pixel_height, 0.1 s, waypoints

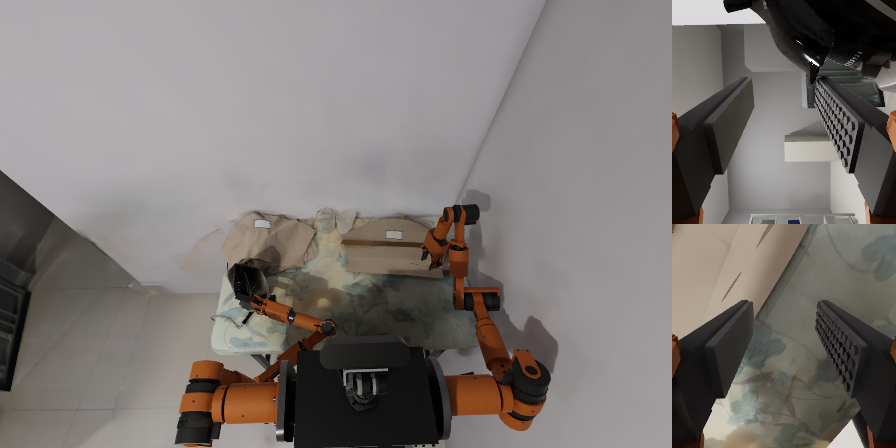R 331 1164 608, 0 100 0, 43 0 -90, 41. L -367 1090 433, -95 0 32, -1 100 -1, 41. Camera 1338, -2 82 57, 100 3 0

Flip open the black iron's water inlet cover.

R427263173500500501502 L240301260501501499501
